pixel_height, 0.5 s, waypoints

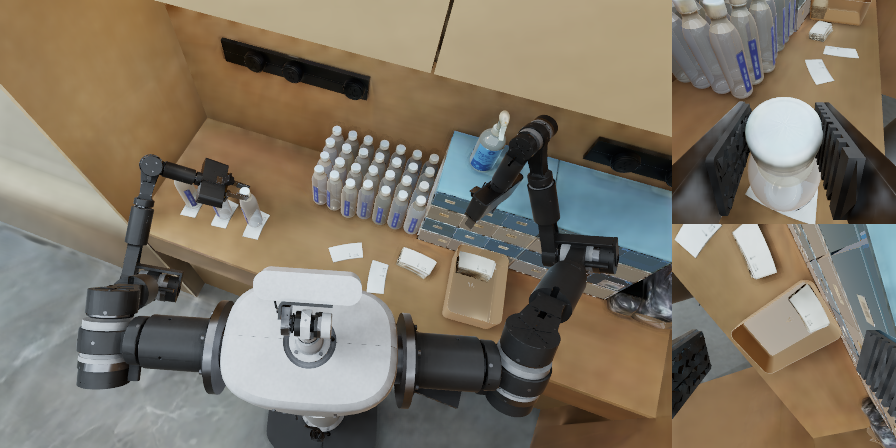R 407 987 553, -1 100 -4, 78 3 62, 80. L -281 1126 713, 86 50 -1, -1 0 -100, 31. Camera 1346, 1 88 47, 100 -1 0

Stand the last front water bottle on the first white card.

R481216358 L245196202499500500488
